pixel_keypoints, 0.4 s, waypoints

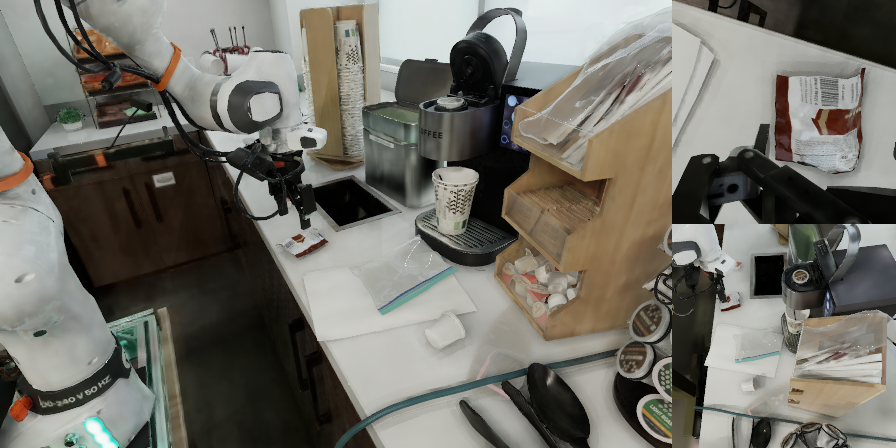R -90 -5 869, 9 88 47, -61 -33 72, 84. Camera 486, -9 -86 -49

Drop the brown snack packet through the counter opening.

R456465534475549539452523530
